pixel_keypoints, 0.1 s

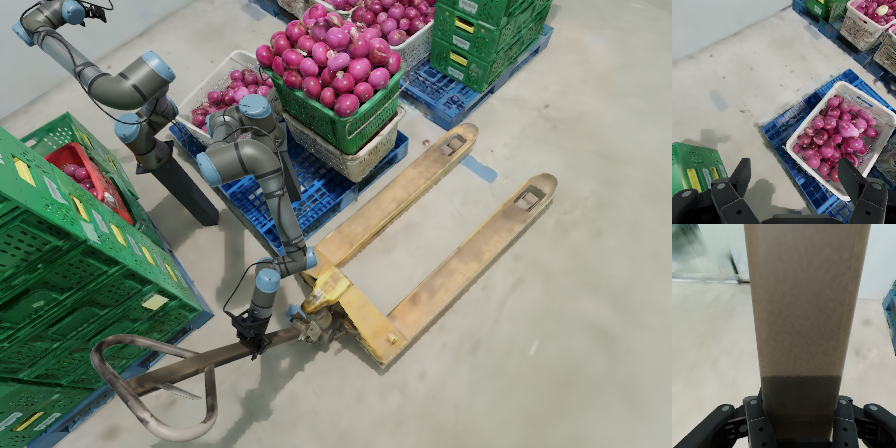R -306 448 1373, -31 89 33, -81 -43 40, 53. L -984 -823 1609, 6 -7 100, 99 -15 -7, 88. Camera 1894, -12 -44 -89

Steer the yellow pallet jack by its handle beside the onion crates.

R425650502423696506415690494 L240179500274197500248204500
